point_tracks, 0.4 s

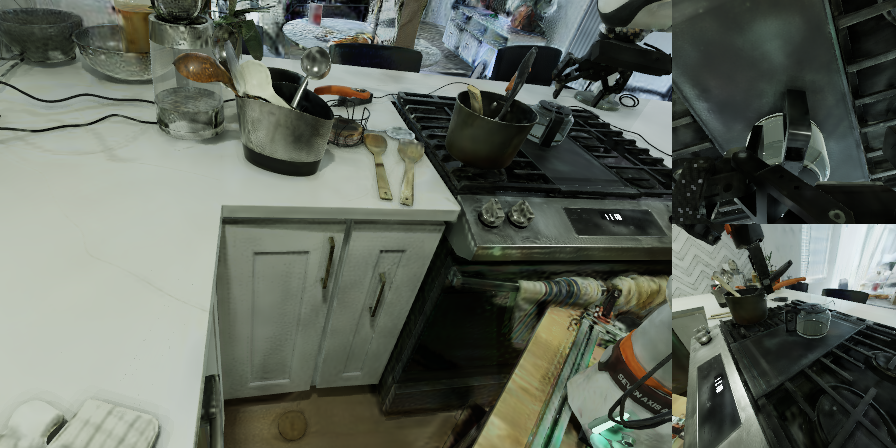R 579 -299 934, -8 59 80, -97 -25 8, 85. Camera 456, 14 -77 -63
0: (604.7, 55.2, 0.838)
1: (594.9, 106.3, 0.930)
2: (551.3, 96.9, 0.939)

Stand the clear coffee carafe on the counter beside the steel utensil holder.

0: (598.9, 54.3, 0.882)
1: (591.9, 104.1, 0.970)
2: (549.3, 94.2, 0.986)
